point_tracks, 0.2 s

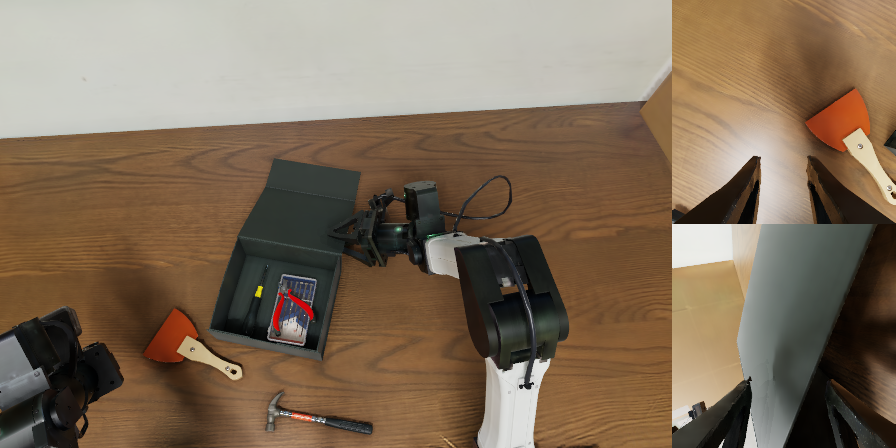R 5 31 899, -92 4 39, 33 59 73, 49. L -365 213 695, -23 2 97, 88 -43 22, 28. Camera 870, 0 -46 -89
0: (398.5, 238.7, 0.853)
1: (332.4, 229.8, 0.874)
2: (344.0, 249.8, 0.924)
10: (66.7, 392.9, 0.578)
11: (108.9, 357.9, 0.700)
12: (77.3, 373.8, 0.690)

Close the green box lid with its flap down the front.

0: (394.0, 233.9, 0.856)
1: (328.7, 224.0, 0.880)
2: (340.8, 244.3, 0.931)
10: (66.7, 392.8, 0.578)
11: (108.6, 357.9, 0.700)
12: (77.5, 373.7, 0.690)
